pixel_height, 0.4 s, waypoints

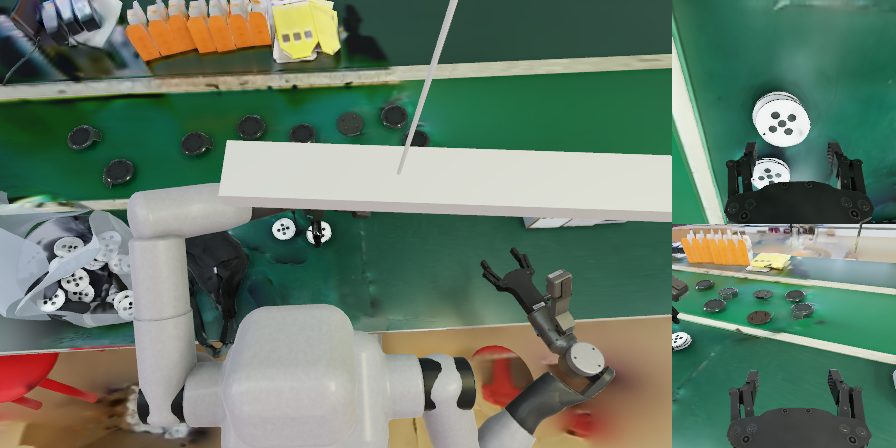R 384 896 247, -38 25 89, 92 1 39, 72. L -47 1038 369, 1 100 1, 6 1 -100, 72. Camera 1111, 0 94 35, 100 0 0

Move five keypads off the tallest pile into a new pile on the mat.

L318229052500520501501
